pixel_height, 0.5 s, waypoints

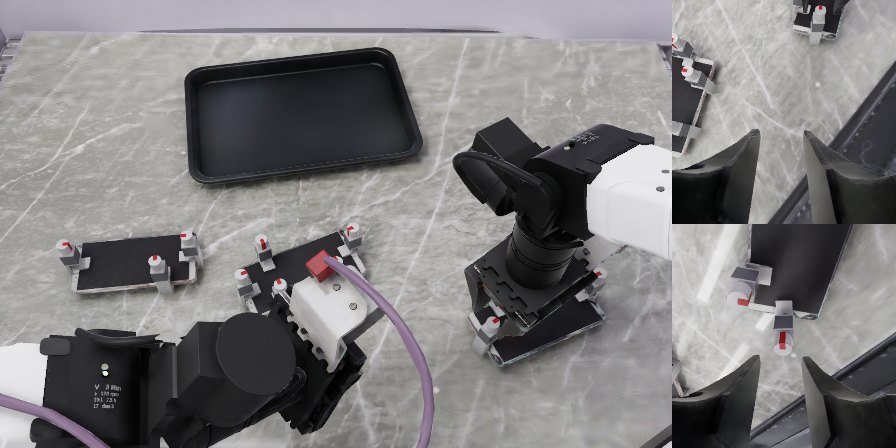R 178 624 310, 11 99 12, 56 4 -83, 36. L 6 562 234, 69 47 55, 62 1 -78, 36. Camera 711, 0 82 57, 100 0 0

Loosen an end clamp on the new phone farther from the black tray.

R497319073499501498499 L342358149500500500501
